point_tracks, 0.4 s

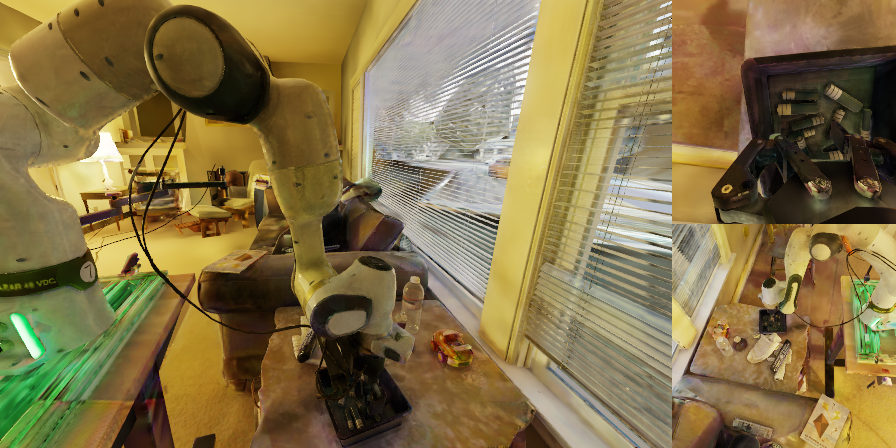R 62 400 589, -3 96 29, -28 -28 92, 56. Camera 587, 2 -96 -28
0: (367.0, 358.5, 0.555)
1: (370.5, 418.1, 0.554)
2: (357.6, 387.3, 0.624)

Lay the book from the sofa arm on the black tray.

0: (367.1, 350.4, 0.549)
1: (370.3, 409.9, 0.550)
2: (357.8, 380.9, 0.617)
